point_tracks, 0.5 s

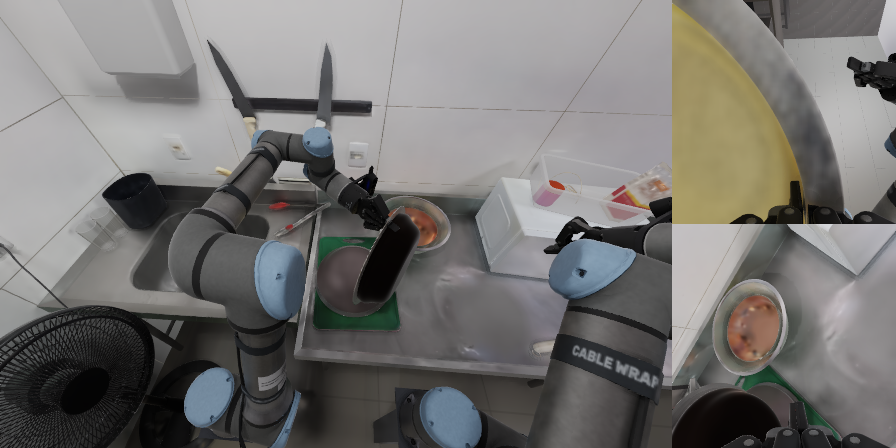R 449 53 524, -10 10 99, 52 85 -3, 0. L 153 12 673, 72 60 -36, 9 -59 -80, 5. Camera 938, 0 -65 -76
0: (624.1, 249.5, 0.405)
1: (550.2, 245.4, 0.524)
2: (555.6, 253.7, 0.523)
10: (359.6, 203.0, 0.716)
11: (394.8, 225.9, 0.663)
12: (392.2, 231.3, 0.683)

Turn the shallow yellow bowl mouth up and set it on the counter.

0: (655.8, 249.8, 0.366)
1: (572.4, 240.6, 0.486)
2: (578.1, 249.6, 0.486)
10: (364.6, 197.7, 0.693)
11: (398.3, 226.8, 0.657)
12: (395.1, 230.3, 0.674)
